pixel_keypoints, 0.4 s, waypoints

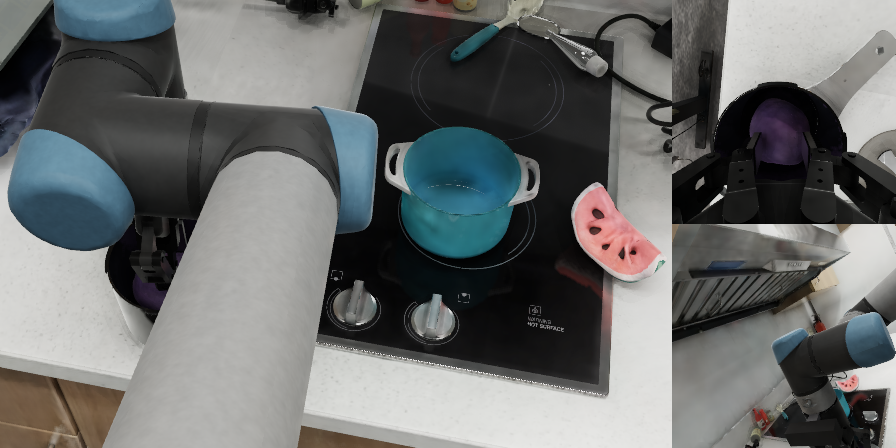R -149 28 868, 0 62 79, 2 -79 62, 36. Camera 777, 0 -62 -79

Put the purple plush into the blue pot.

R317404508332580504341498509
